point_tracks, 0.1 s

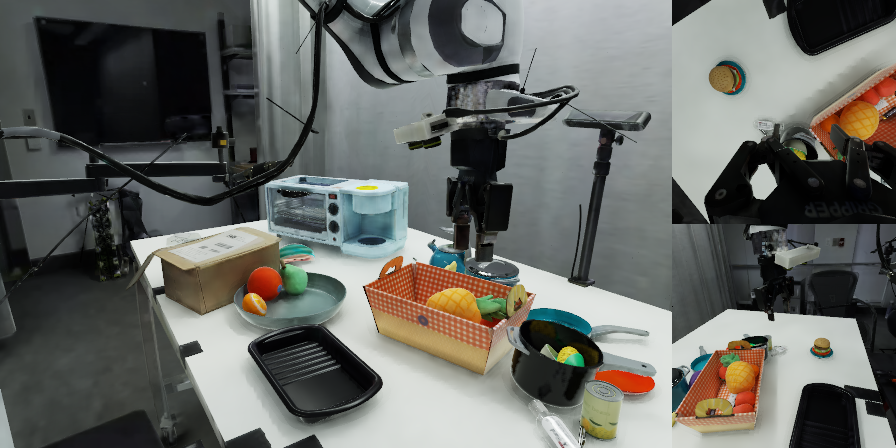R 185 38 574, -1 99 16, -12 -16 98, 69. Camera 421, -2 -97 -25
0: (477.3, 162.9, 0.555)
1: (486.6, 259.5, 0.531)
2: (458.4, 244.6, 0.618)

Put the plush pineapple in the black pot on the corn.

0: (486.6, 166.2, 0.590)
1: (489.1, 257.2, 0.571)
2: (471.9, 241.4, 0.658)
